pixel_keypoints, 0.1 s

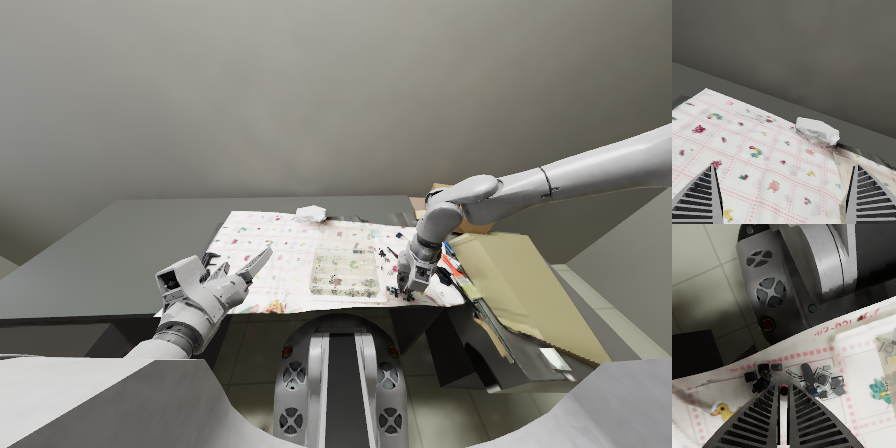R 229 220 630, 0 75 66, -94 -23 25, 7. L -238 93 506, -1 -33 94, 94 -33 -11, 119. Base. Camera 596, 1 -75 -67

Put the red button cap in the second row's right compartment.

R578566500570599502566597498 L388594500436539500390563500 B500500500
